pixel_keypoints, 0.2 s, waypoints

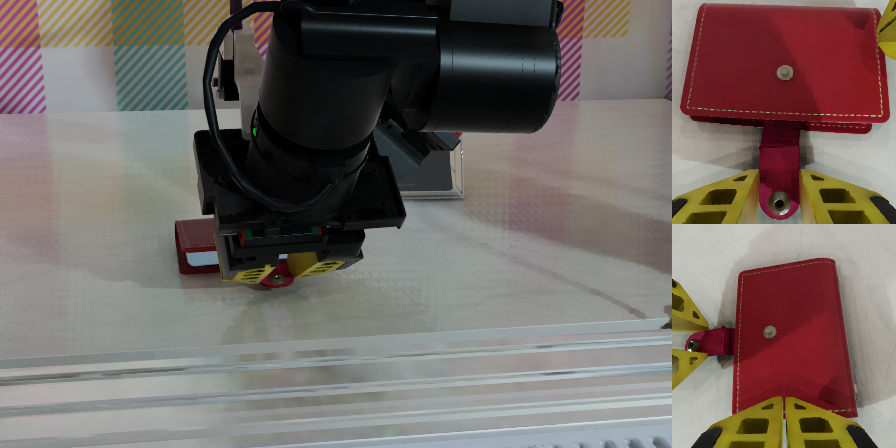R -2 -22 605, -64 76 -7, -21 -9 97, 0. L -36 23 534, -19 55 81, 96 -7 28, 19. Camera 197, 0 -95 -30

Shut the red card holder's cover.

R602270503488467520483460519 L473365500456555495424560505
